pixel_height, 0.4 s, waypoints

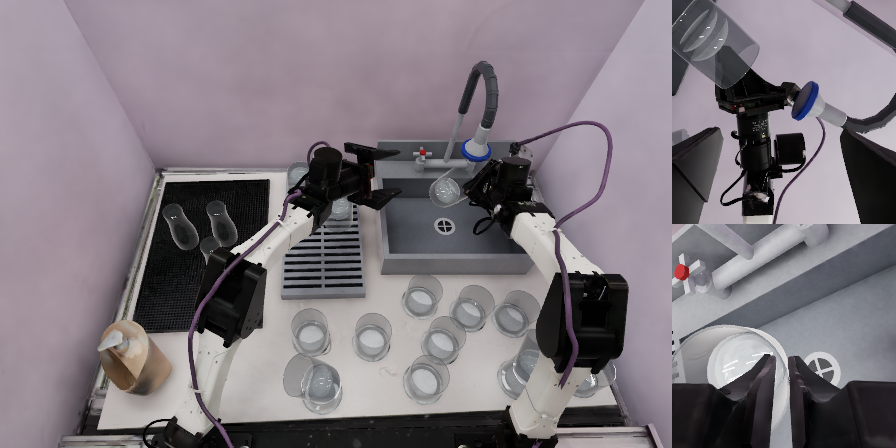R 342 763 645, 1 50 87, 85 46 -27, 9. L 137 685 623, 80 21 57, -11 -88 47, 85. Camera 934, 1 82 57, 100 -1 0

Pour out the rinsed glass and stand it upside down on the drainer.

R471189167498499500491 L393172247500500501501
